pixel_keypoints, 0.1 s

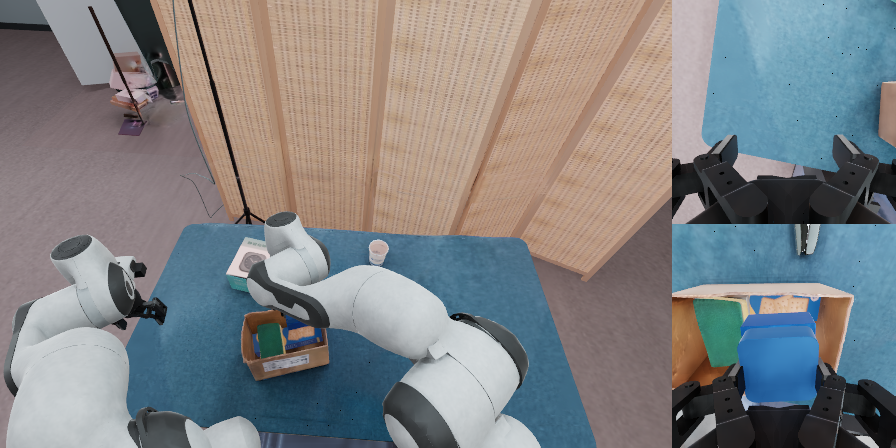R -112 242 973, 3 78 63, 98 -15 14, 55. L -499 257 894, -2 65 76, 99 -11 11, 85. Camera 1129, 1 -65 -76

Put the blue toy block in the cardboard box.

R456591506454634509467630503 L288614500329644500287652500
